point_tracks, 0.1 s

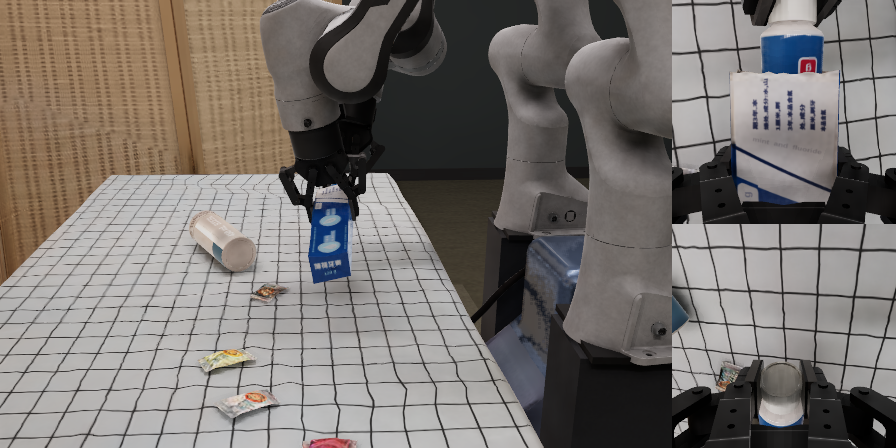R 4 -64 1250, -19 98 -7, 98 19 7, 24. L -4 -17 1166, 21 87 44, 98 -17 -13, 50. Camera 438, 0 -96 -29
0: (351.4, 116.6, 1.259)
1: (325.6, 183.2, 1.249)
2: (351.0, 188.3, 1.252)
10: (317.0, 142.7, 1.113)
11: (355.6, 209.4, 1.162)
12: (312.1, 217.0, 1.170)

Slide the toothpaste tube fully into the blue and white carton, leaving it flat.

0: (350.5, 120.9, 1.247)
1: (330.6, 189.5, 1.238)
2: (342.5, 191.9, 1.239)
10: (317.0, 142.7, 1.113)
11: (343.1, 211.5, 1.164)
12: (324.3, 214.8, 1.168)
